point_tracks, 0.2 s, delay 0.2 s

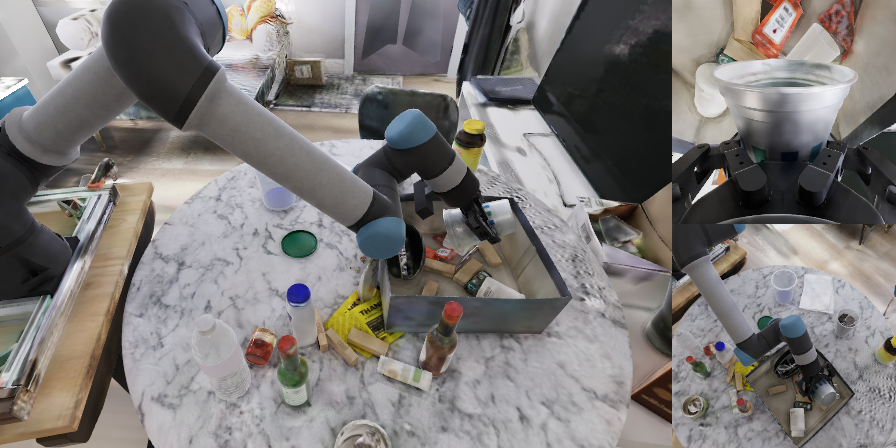R 318 2 732, 69 58 44, 11 -68 72, 75. Camera 623, 0 -72 -69
0: (458.9, 189.1, 0.679)
1: (495.1, 241.8, 0.698)
2: (485.8, 209.9, 0.766)

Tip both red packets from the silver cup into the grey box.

0: (459.2, 185.2, 0.677)
1: (496.1, 237.8, 0.695)
2: (486.7, 206.5, 0.763)
